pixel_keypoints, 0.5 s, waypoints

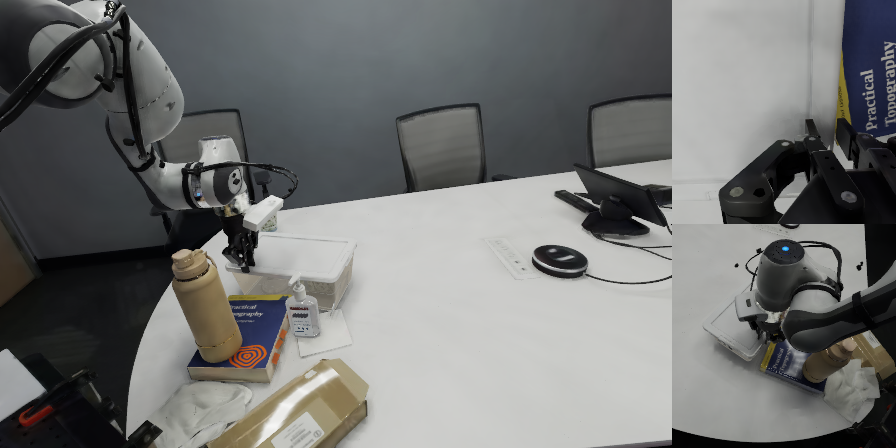R -235 111 949, 10 87 47, -33 48 -81, 24. Camera 634, -10 -88 -46

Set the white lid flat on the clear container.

R402503502419552511406573493
